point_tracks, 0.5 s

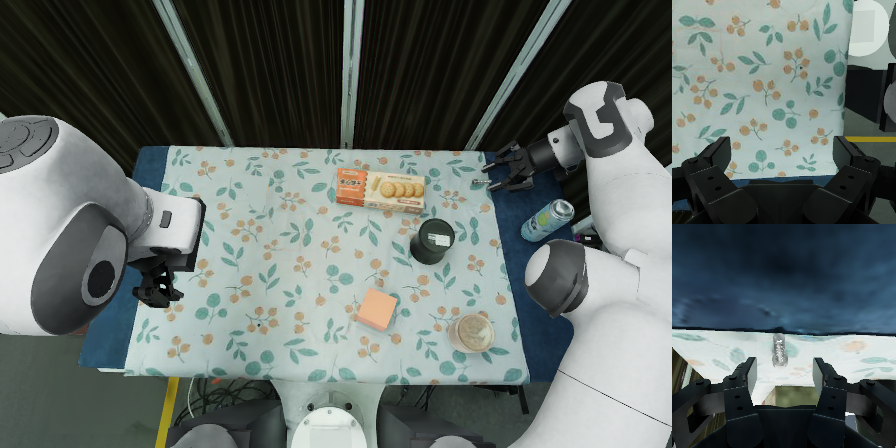R 411 -122 950, -73 34 59, 10 91 -40, 48. L -248 69 578, 2 41 91, -3 91 -41, 85. Camera 866, 0 -38 -92
0: (539.1, 157.5, 0.879)
1: (487.4, 167.1, 0.964)
2: (494.5, 189.2, 0.936)
10: (144.8, 239.7, 0.469)
11: (175.3, 299.5, 0.557)
12: (188.6, 236.8, 0.600)

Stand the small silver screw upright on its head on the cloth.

0: (536.5, 158.1, 0.887)
1: (486.1, 168.2, 0.973)
2: (492.6, 189.0, 0.949)
